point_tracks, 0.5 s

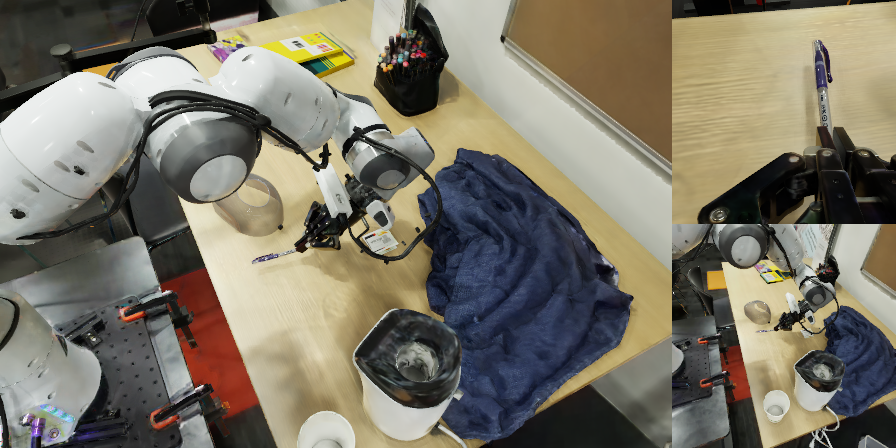R -74 47 1066, -71 60 38, -31 -74 59, 8. Camera 904, 0 -63 -78
0: (341.4, 212.2, 1.021)
1: (303.5, 250.6, 1.058)
2: (300.1, 240.8, 1.074)

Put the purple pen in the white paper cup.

0: (337.5, 210.1, 1.008)
1: (297.6, 247.4, 1.044)
2: (295.1, 240.1, 1.056)
